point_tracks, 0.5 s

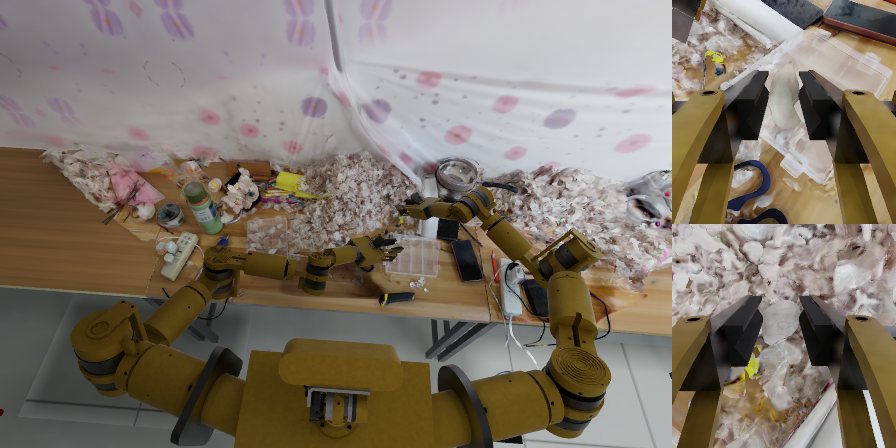R 256 -72 1390, -27 -11 96, 86 -47 19, 29. L 206 75 1257, 67 -5 74, 54 72 -44, 24. Camera 1202, 1 -51 -86
0: (418.3, 207.1, 1.275)
1: (397.7, 208.0, 1.386)
2: (408.3, 202.0, 1.395)
10: (375.3, 249.4, 1.168)
11: (399.8, 250.6, 1.247)
12: (392.0, 241.1, 1.266)

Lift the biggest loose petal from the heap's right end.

0: (419.0, 205.9, 1.269)
1: (398.4, 206.4, 1.379)
2: (408.7, 200.7, 1.388)
10: (390.2, 250.6, 1.211)
11: (412.7, 251.2, 1.291)
12: (405.7, 242.7, 1.308)
